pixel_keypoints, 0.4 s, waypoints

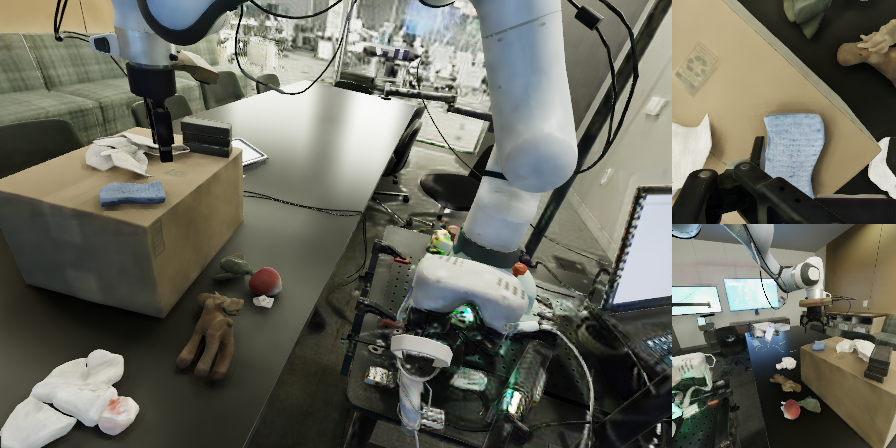R -347 -143 671, -15 81 56, 52 55 -66, 87. Camera 664, 16 -83 -53

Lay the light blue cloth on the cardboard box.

R325305500327383498339415489
